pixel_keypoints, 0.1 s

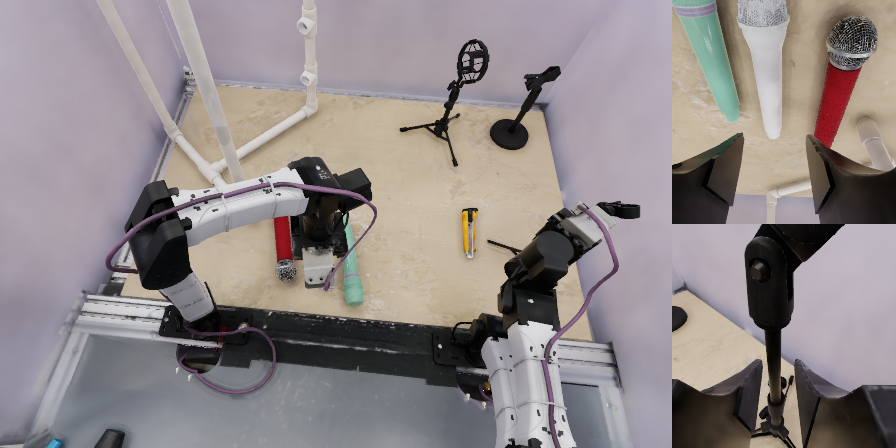R 478 13 745, 82 -49 29, 57 72 -40, 31. L -40 22 826, -3 48 88, -99 9 -9, 56. Camera 869, 2 -46 -89

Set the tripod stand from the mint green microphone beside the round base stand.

R698553498729493494748518499 L481473500
